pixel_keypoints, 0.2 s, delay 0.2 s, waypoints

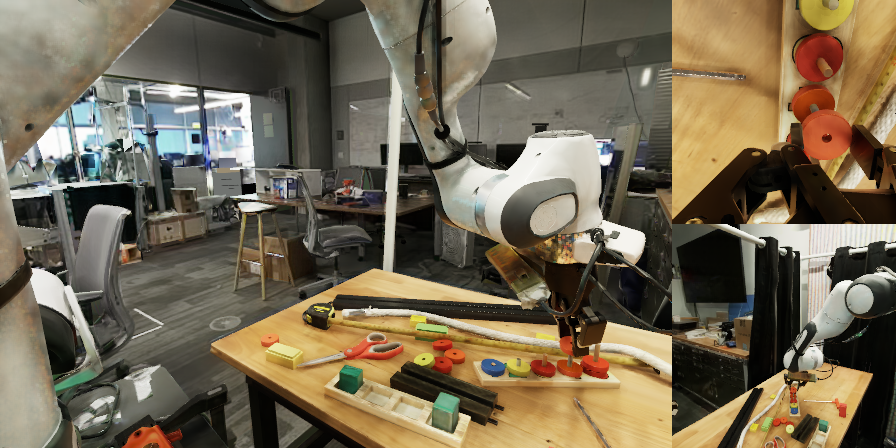R 384 190 597, 25 91 33, 4 -35 93, 36. Camera 387, -2 -98 -20

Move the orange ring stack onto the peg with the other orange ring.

R729567490736671517728659462
